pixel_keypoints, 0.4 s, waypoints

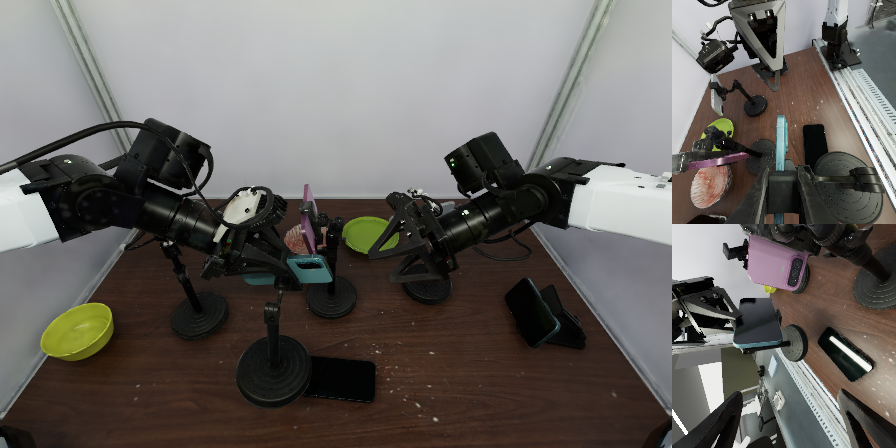R 76 60 471, -86 47 19, 44 49 75, 85. L -79 49 452, 83 40 39, -9 79 -61, 24. Camera 583, 0 -77 -63

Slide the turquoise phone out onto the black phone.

R627496494538523485562579484 L387506539467564524470546489
